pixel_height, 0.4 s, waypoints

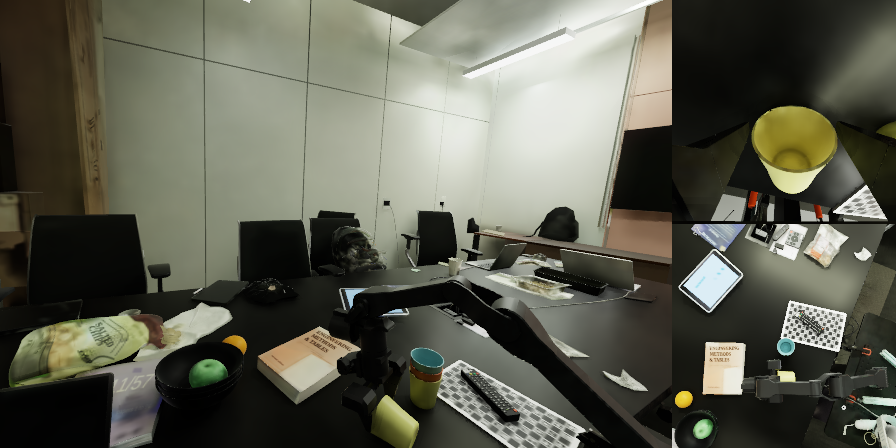R 121 474 532, 14 99 -10, 61 -1 79, 86. Camera 518, 1 13 99, 100 -6 0

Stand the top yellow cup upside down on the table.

R381413044506500508500
